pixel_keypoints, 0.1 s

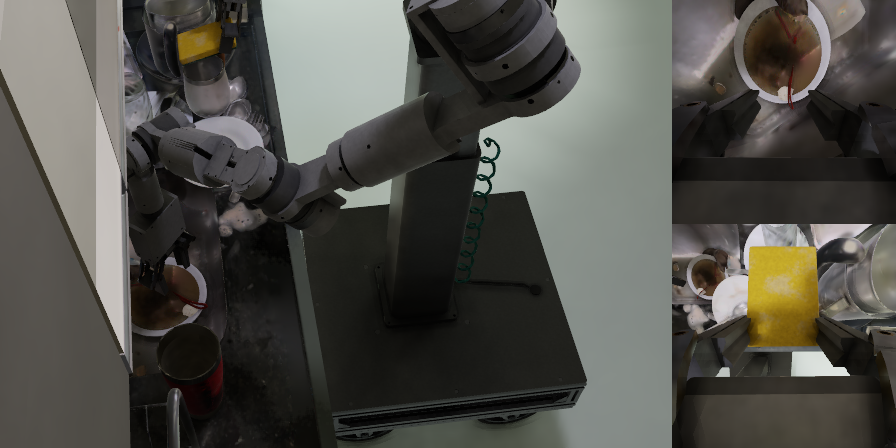R -213 -357 1582, -25 61 75, -17 -79 59, 64. L -302 94 1542, 1 58 82, 51 -70 49, 53. Base. Camera 1429, 0 -59 -81

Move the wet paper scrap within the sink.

R398144500390240501386199499 L327529506351560507326606505 B500500500
